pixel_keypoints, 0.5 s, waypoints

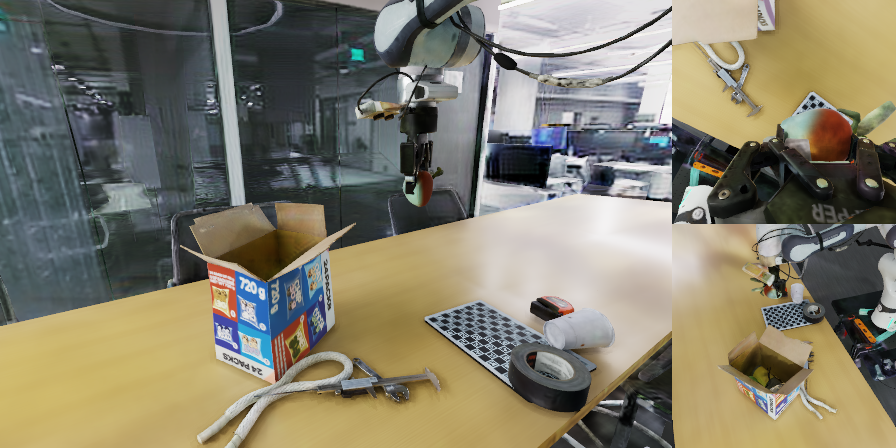R 169 -75 714, 1 96 26, 51 -23 83, 66. Camera 489, -2 -96 -29

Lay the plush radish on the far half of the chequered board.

R643446550636530578640521527
